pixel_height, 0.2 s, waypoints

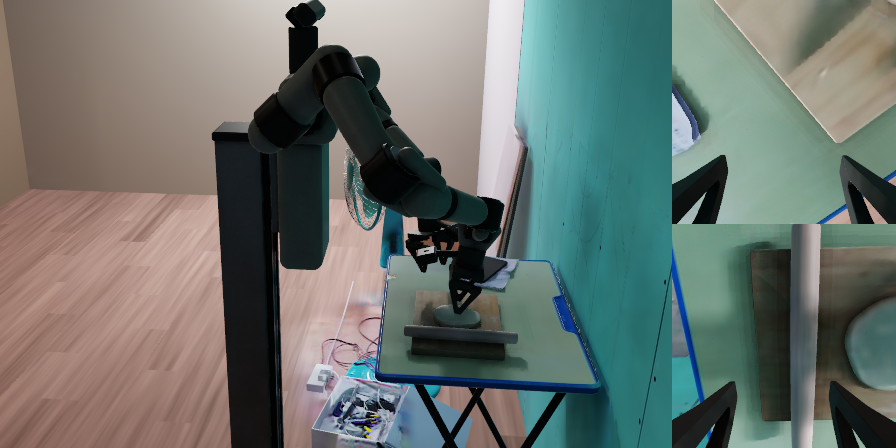R 261 717 1479, -17 99 4, 15 -2 99, 58. L 245 758 1785, 12 98 -13, -75 0 -67, 72. Base. Camera 835, 0 34 94, 100 0 0

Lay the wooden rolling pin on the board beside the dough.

R460299133499500500501 L433264077500500500501 B500500500
